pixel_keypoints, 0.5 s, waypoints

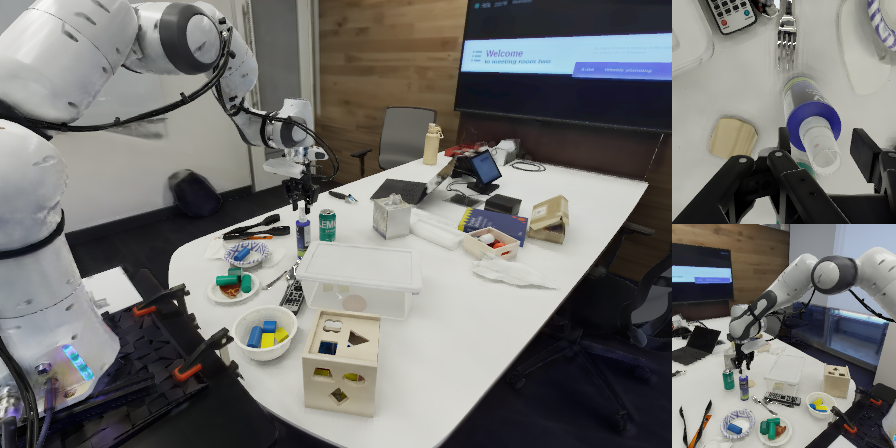R -115 -47 1129, -1 91 42, -83 -24 50, 49. Camera 638, 0 -90 -44

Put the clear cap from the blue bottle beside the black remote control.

R465428507469481519465479498
